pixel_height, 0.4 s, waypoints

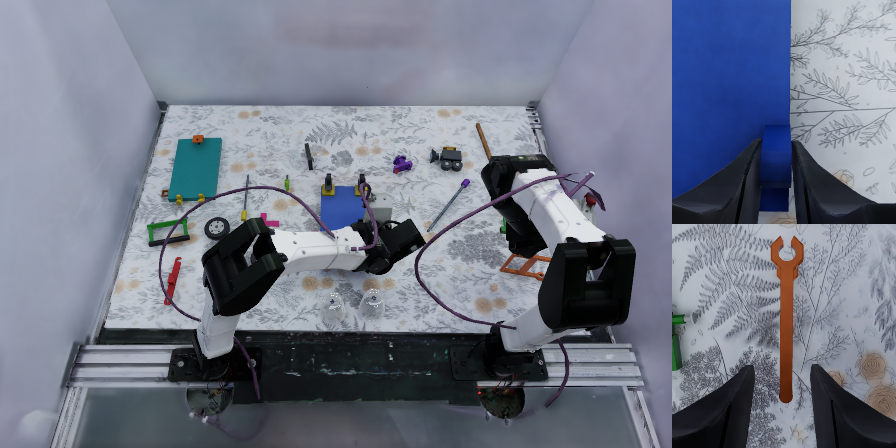R 414 807 412, 68 72 -14, -20 0 -98, 31. L 70 885 451, -2 71 71, 100 3 0, 14. Camera 937, -1 86 50, 100 1 0

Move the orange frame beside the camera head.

R533248133498500498501 L369248052500500500486
